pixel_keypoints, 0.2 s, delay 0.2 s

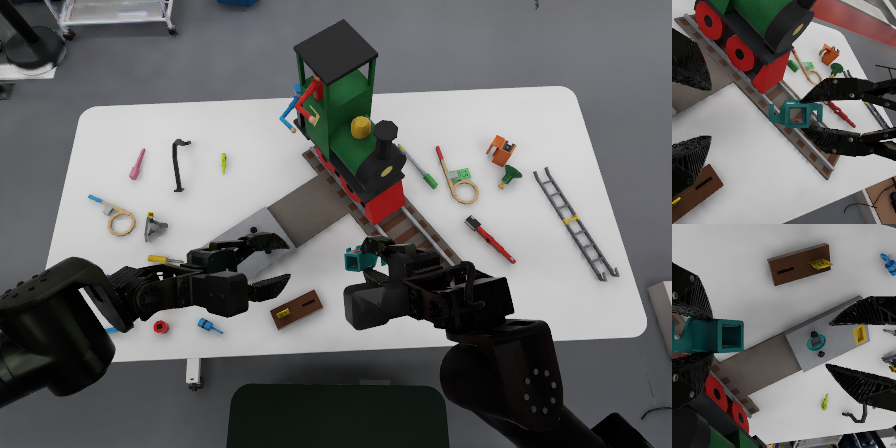R 52 61 736, -41 -12 90, -8 -98 -17, 30. L -85 63 730, 66 -8 75, 2 100 9, 44. Camera 856, -1 -39 -92

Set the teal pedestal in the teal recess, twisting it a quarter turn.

R570578500531562497531545503 L412587489477593479474532473
